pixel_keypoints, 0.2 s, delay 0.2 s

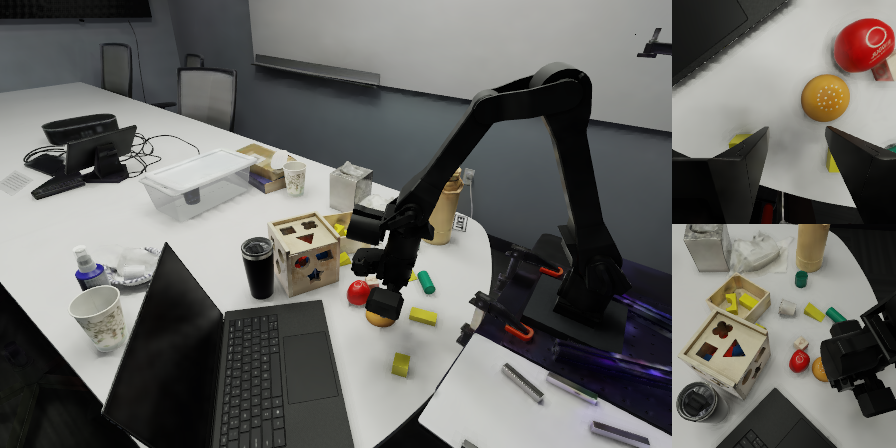R 106 165 730, -10 82 57, 35 -50 79, 51. Camera 618, 2 -85 -53

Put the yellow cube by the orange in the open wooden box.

R576601402564691406570652407
